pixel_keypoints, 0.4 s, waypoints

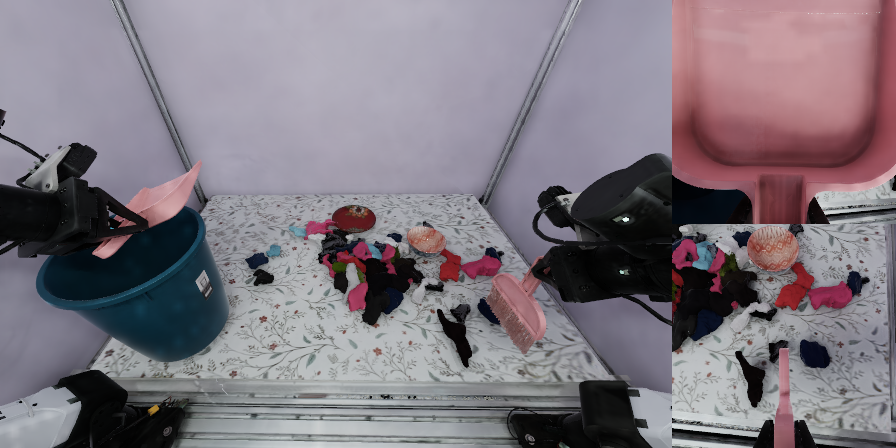R 314 71 369, -1 23 97, 99 -14 4, 7. L -302 6 363, 31 14 94, 91 -33 -25, 25. Camera 579, -1 -77 -64

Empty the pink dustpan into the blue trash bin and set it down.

R805563500703572501715569500 L210471559326501544317499532
